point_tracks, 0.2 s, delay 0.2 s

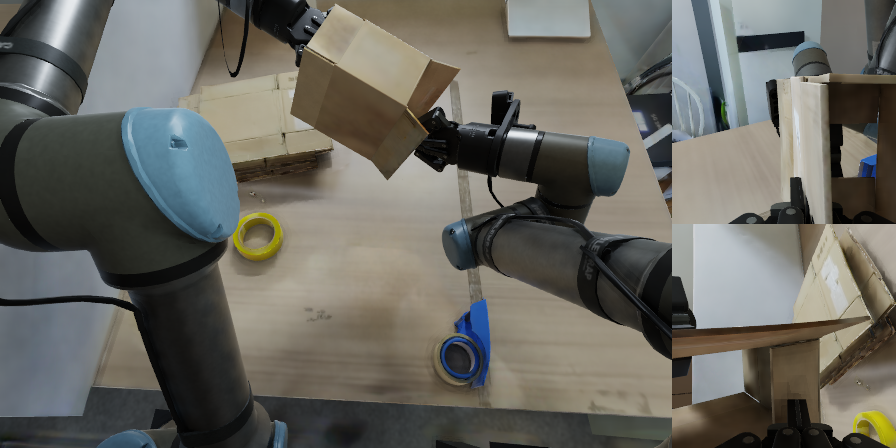R 106 -153 657, -83 -26 49, 29 54 79, 0. L 34 -267 625, 85 52 4, -47 80 -37, 4. Camera 788, -5 -44 -89
0: (467.7, 146.5, 0.599)
1: (396.9, 130.8, 0.649)
2: (398.8, 139.2, 0.665)
10: (293.5, 21.2, 0.620)
11: (353.2, 65.5, 0.621)
12: (359.7, 56.2, 0.630)

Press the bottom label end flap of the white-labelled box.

0: (466.2, 143.5, 0.595)
1: (395.1, 127.9, 0.646)
2: (397.1, 136.3, 0.661)
10: (293.4, 21.2, 0.620)
11: (353.6, 64.8, 0.622)
12: (359.2, 56.9, 0.629)
